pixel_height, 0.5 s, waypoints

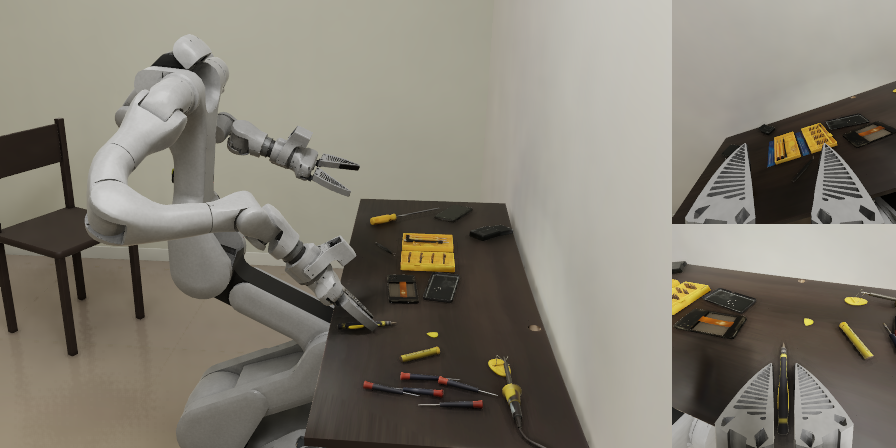R 75 791 1527, 67 73 13, 19 0 -98, 34. L 45 606 2030, 93 35 -10, -21 30 -93, 119. Camera 811, 0 34 94, 100 0 0

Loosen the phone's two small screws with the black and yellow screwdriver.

R369322016499499500501 L352180205500500500499
